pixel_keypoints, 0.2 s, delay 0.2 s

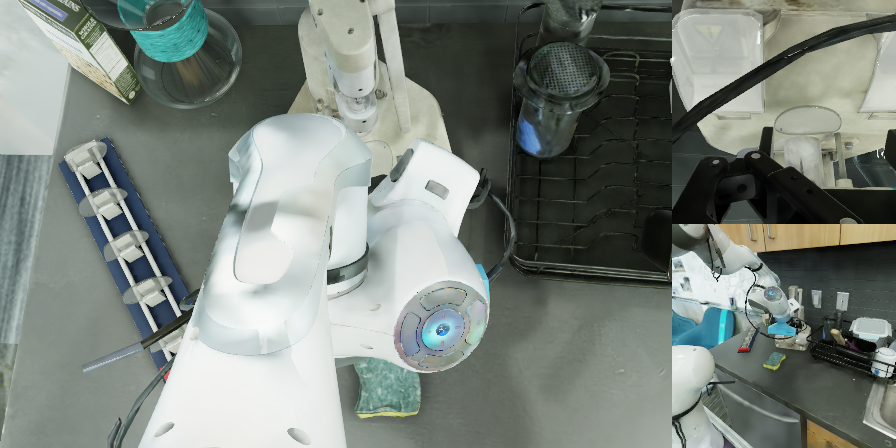R 30 -53 843, -12 -36 93, -97 25 -3, 82. Camera 888, -10 -31 -95

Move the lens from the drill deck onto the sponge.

R545458524575383517483422523
